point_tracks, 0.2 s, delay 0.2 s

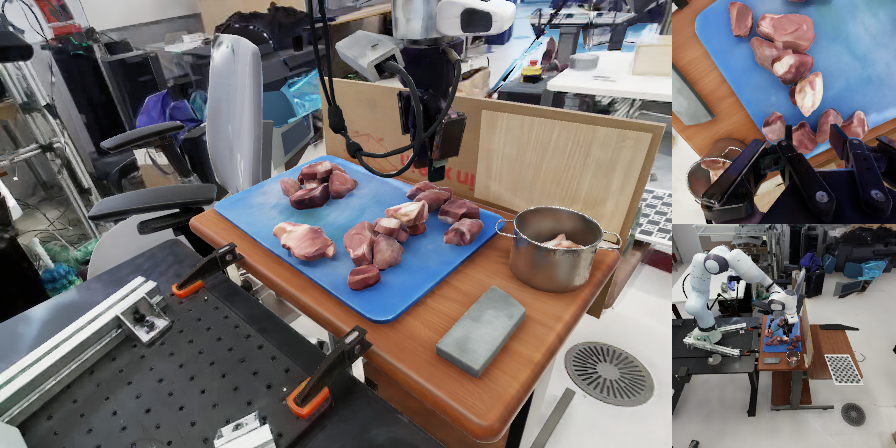R 128 -79 556, 10 83 54, -25 -51 83, 45. Camera 358, -11 -84 -54
0: (430.7, 78.1, 0.491)
1: (438.9, 176.9, 0.529)
2: (418.5, 158.6, 0.583)

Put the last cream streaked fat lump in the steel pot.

0: (419.2, 75.1, 0.491)
1: (428.1, 174.4, 0.528)
2: (410.1, 156.3, 0.582)
